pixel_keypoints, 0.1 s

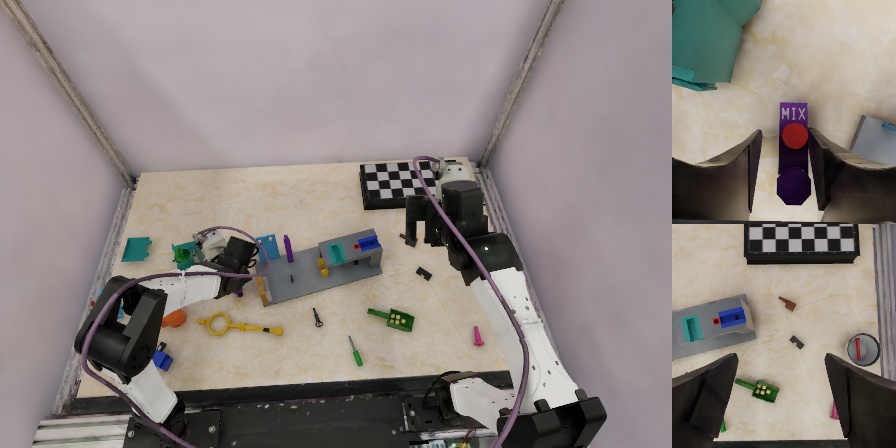R 205 3 835, -4 -32 94, 100 -4 3, 90. L -288 151 1057, -37 -3 93, 82 -48 31, 49. Camera 983, 0 -56 -83

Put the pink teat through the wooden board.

R613534500570504500620500500 L395577478403555481377577480
